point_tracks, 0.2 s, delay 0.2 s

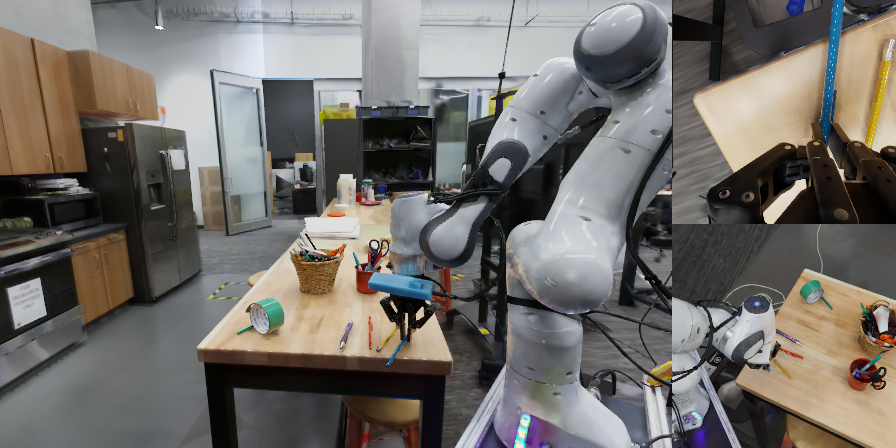R 170 269 812, 1 98 20, -87 -9 49, 10. Camera 440, -1 -98 -19
0: (407.6, 288.3, 0.788)
1: (412.3, 336.5, 0.805)
2: (400.2, 333.5, 0.819)

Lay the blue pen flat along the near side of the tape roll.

0: (387.7, 273.2, 0.795)
1: (390.6, 320.9, 0.814)
2: (383.0, 319.0, 0.824)
